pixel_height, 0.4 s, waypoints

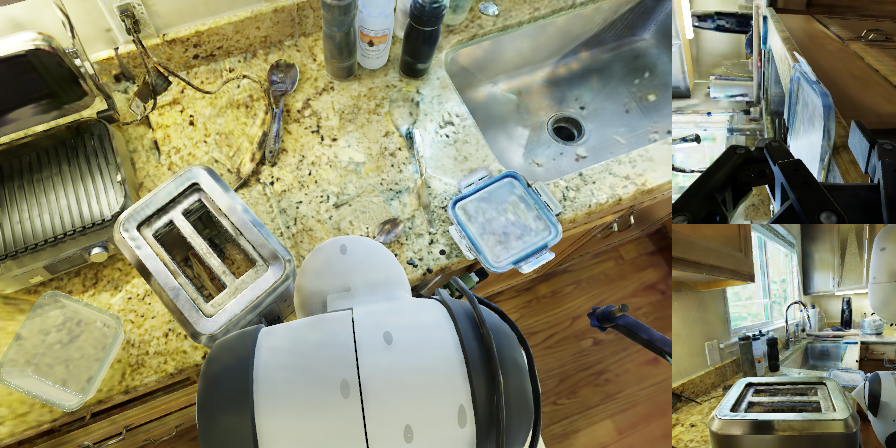R 255 855 246, 84 13 52, -10 99 -9, 50. Camera 883, 0 92 38, 100 0 0

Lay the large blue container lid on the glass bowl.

R479278017504497497501
